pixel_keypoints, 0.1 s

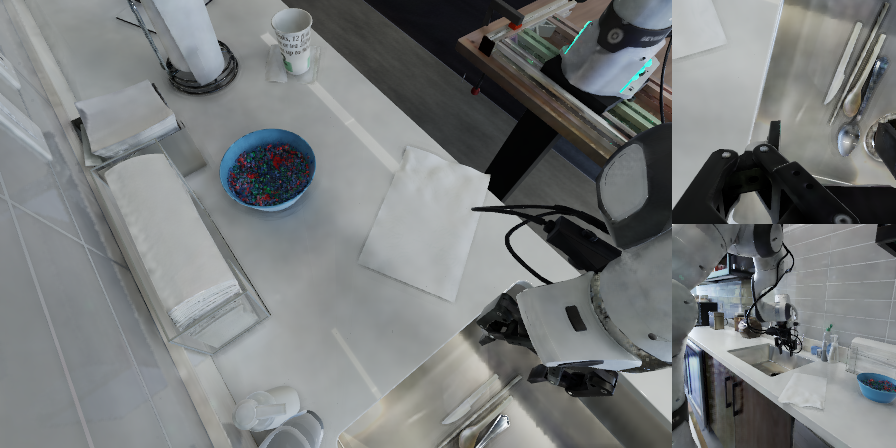R 235 179 459, -11 51 85, 76 59 -26, 70. Camera 739, 0 -45 -90

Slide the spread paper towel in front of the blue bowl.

R720601544636614536698675536
